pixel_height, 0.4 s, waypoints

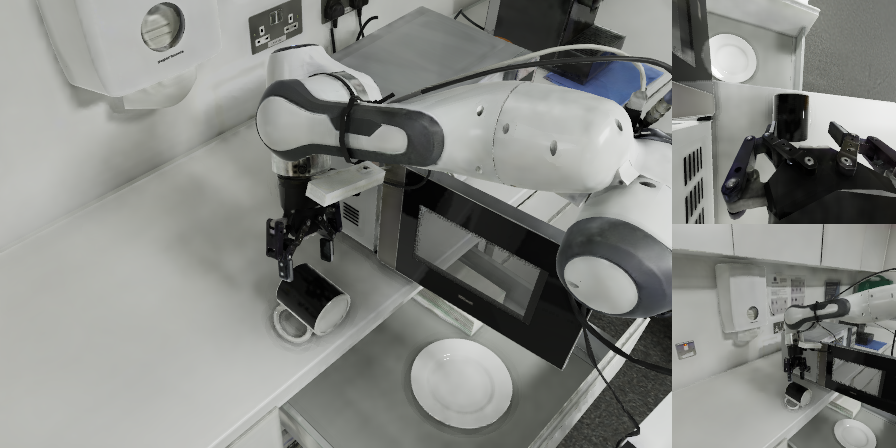R -43 747 638, 4 92 -40, -65 -28 -71, 88. Camera 848, 0 71 70, 100 0 0

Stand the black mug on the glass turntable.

R305271101503504500501
